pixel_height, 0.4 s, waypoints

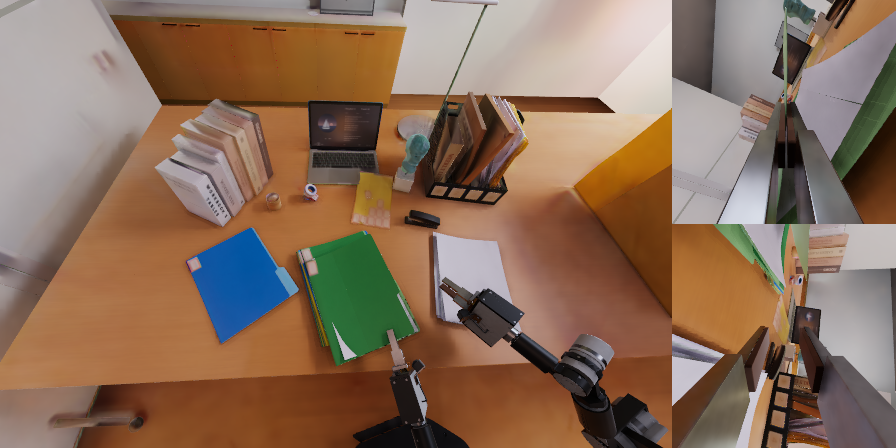R 334 637 225, -60 24 77, -14 -97 19, 25. L 171 662 99, -22 -4 97, 40 91 13, 1. Base. Camera 745, 4 83 55, 100 -4 0

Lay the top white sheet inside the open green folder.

R446285108500500500499 L393339081500500501499
